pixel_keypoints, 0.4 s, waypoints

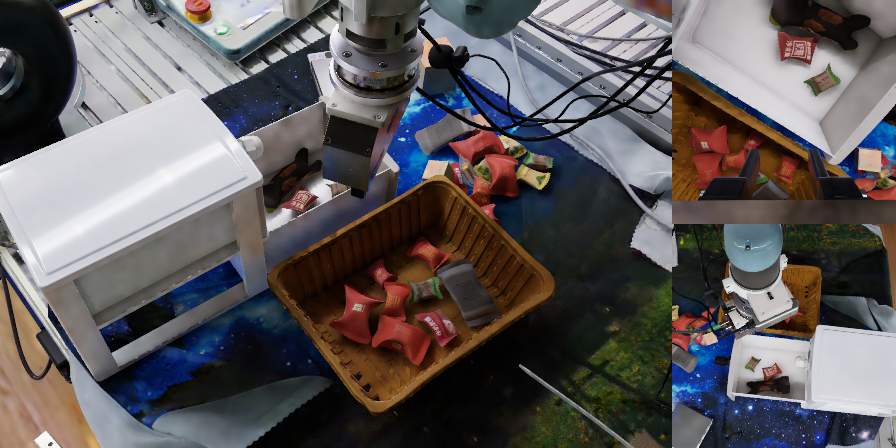R 34 -57 796, -1 61 79, 37 -73 57, 41. Camera 724, 1 -61 -79

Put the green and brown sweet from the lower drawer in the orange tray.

R520285507502415522535380502
